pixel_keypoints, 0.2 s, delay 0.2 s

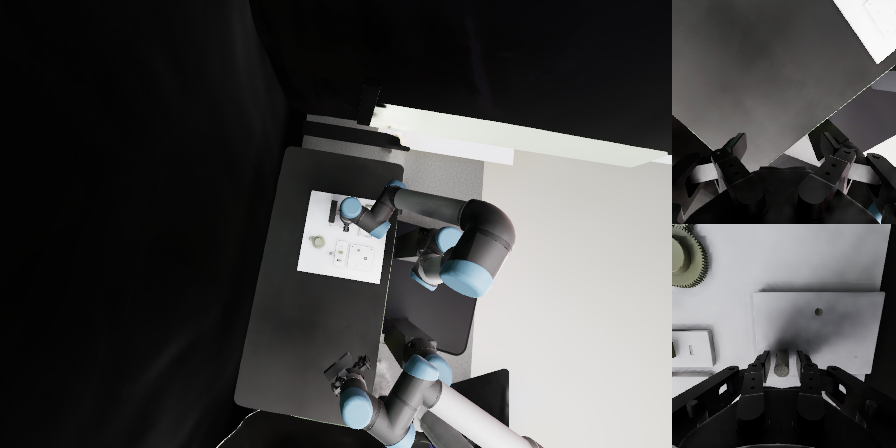R 52 -20 1265, 0 14 99, 15 -98 14, 32. L 49 491 939, 0 17 99, 78 -62 10, 85. Camera 1293, 0 -15 -99

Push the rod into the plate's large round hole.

R512487500511497502512491499
